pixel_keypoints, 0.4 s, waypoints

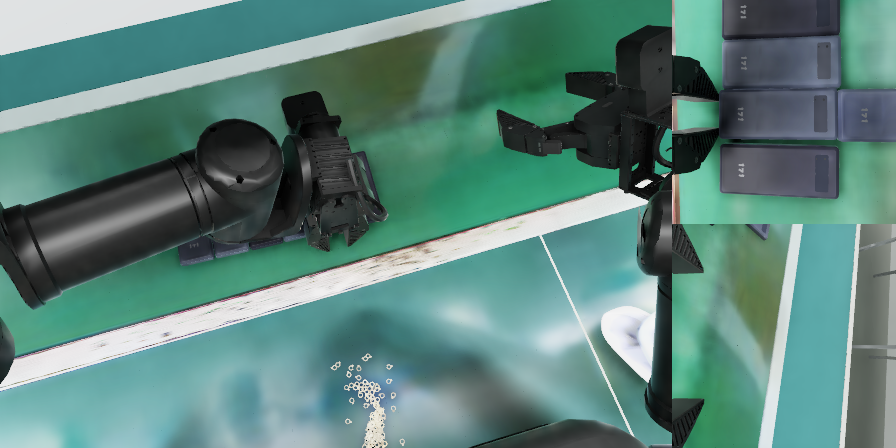R 251 -168 728, -42 -42 80, 86 -47 20, 108. L 1 19 771, 1 39 92, 97 -24 9, 25. Camera 743, 0 -36 -93

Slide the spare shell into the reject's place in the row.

L501458473515509476487520477
